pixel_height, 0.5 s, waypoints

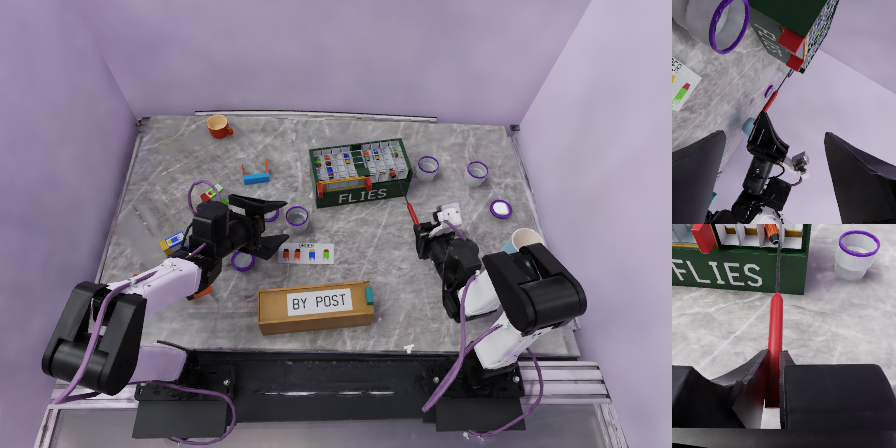R 225 882 512, -28 17 95, 96 0 28, 12. L -106 820 488, 54 44 71, 0 -85 52, 82. Camera 965, 2 86 51, 100 -2 0

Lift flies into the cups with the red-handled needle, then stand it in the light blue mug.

R418226080499499499488 L280220146500500500499
